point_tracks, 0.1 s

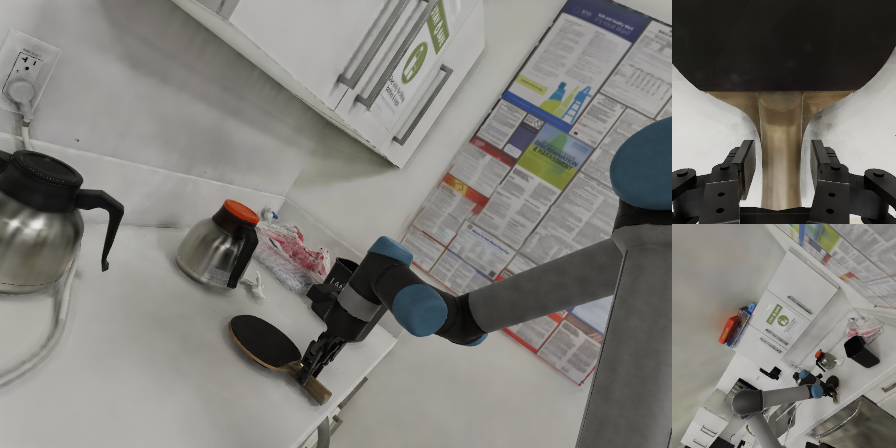R -51 288 811, -54 83 15, 41 10 91, 35. Camera 430, 55 -82 -16
0: (343.2, 324.0, 0.793)
1: (302.5, 376.4, 0.786)
2: (315.8, 370.1, 0.836)

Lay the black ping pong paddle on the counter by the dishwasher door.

0: (351.8, 311.5, 0.789)
1: (315.0, 361.9, 0.799)
2: (319.7, 359.8, 0.817)
